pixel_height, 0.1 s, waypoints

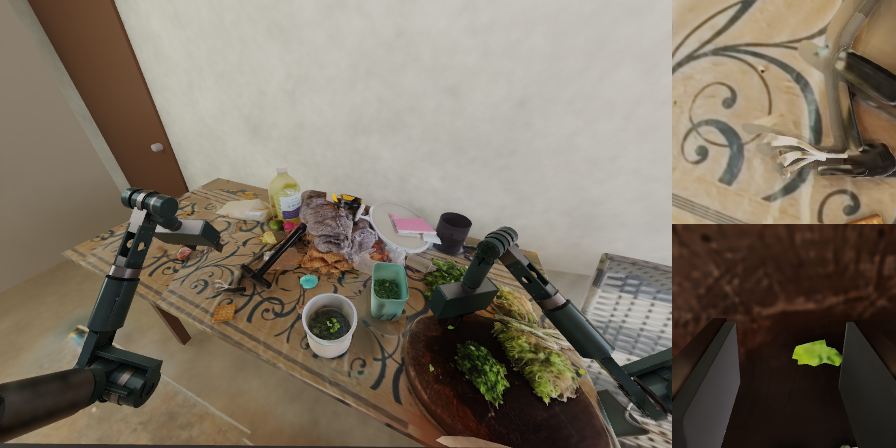R 337 607 373, -1 100 1, 98 0 22, 33. L -407 494 554, 4 88 47, 100 0 -7, 80. Base. Camera 673, 1 58 81, 100 -2 0

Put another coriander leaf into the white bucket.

R452324061499499499500 L206247179502500501500 B500500500
